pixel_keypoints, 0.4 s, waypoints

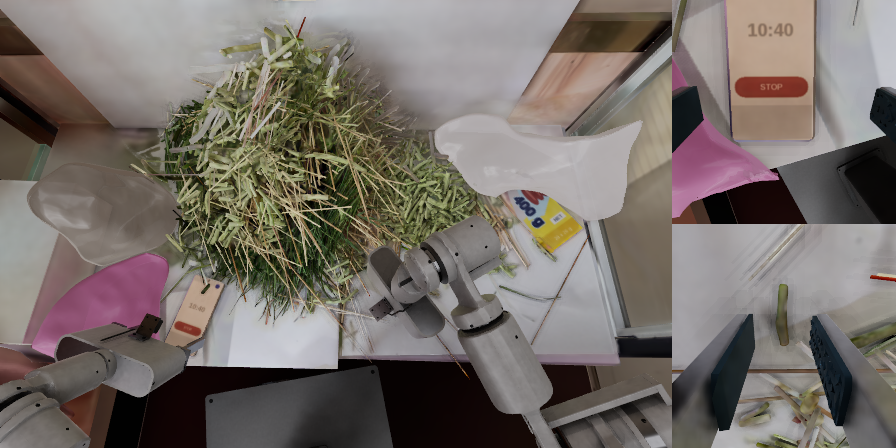R 119 169 724, 4 36 93, -55 -77 32, 30. L -317 219 679, 13 7 99, 95 28 -14, 94. Base. Camera 776, -3 -35 -94

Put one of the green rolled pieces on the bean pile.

R563607521562634519550608516 L297692500366679500315651500 B500500500
